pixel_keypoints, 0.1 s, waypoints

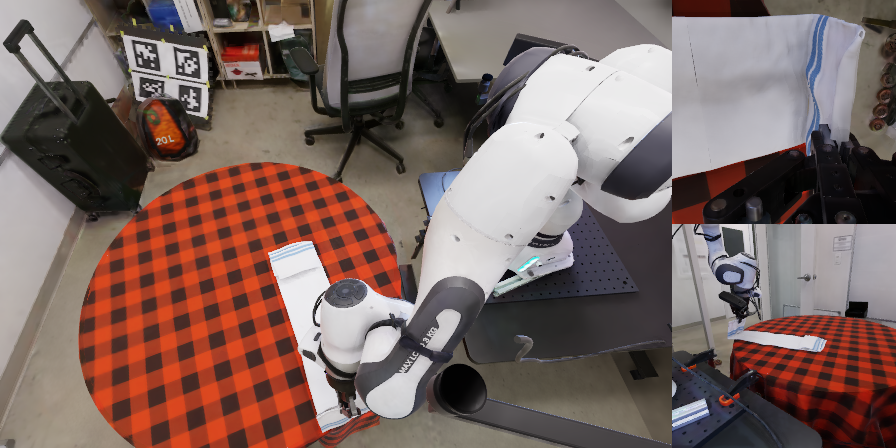R 17 399 709, 0 84 54, 32 51 -80, 5. Camera 896, 0 -54 -84

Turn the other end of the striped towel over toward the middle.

R513730489513773486516786493
